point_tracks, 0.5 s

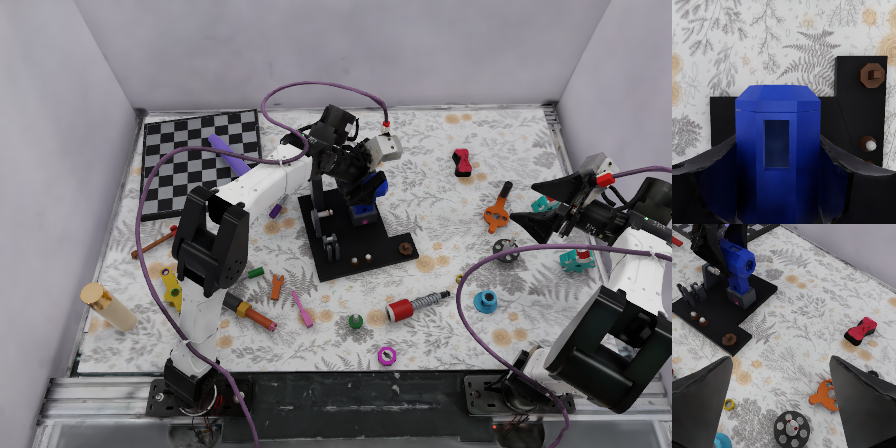R 356 -43 868, -77 -48 41, 63 -67 39, 79. L 68 -75 1025, 70 19 69, 26 83 -49, 52. Camera 963, -2 -51 -86
0: (593.6, 232.5, 0.818)
1: (515.8, 218.5, 0.848)
2: (541.1, 183.4, 0.887)
10: (328.5, 174.9, 0.942)
11: (372.3, 202.9, 1.007)
12: (362.6, 176.6, 1.043)

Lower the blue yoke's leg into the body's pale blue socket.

0: (593.6, 232.6, 0.818)
1: (515.7, 218.7, 0.848)
2: (541.1, 183.4, 0.887)
10: (329.1, 176.1, 0.945)
11: (371.3, 201.2, 1.016)
12: (363.4, 180.2, 1.044)
